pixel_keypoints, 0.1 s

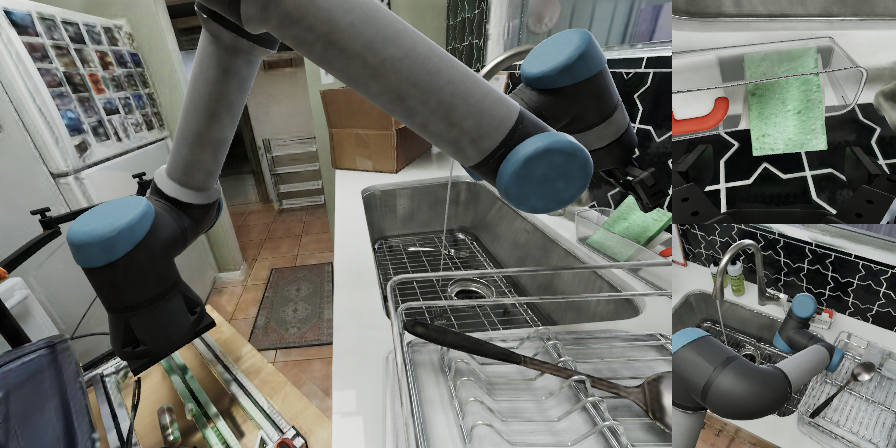R 474 -54 508, 72 50 48, -12 -59 80, 85. Camera 378, -12 -89 -43

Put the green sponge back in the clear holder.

R762377492816473487758423497
